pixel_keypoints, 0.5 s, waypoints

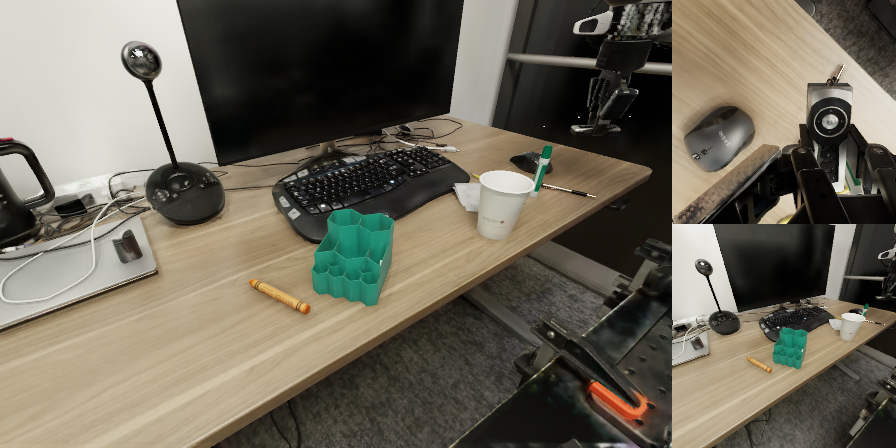R 544 -201 685, 8 84 54, -25 54 -80, 28. Camera 367, -4 -84 -54

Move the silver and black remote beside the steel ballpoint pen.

R784322606760400578764404612
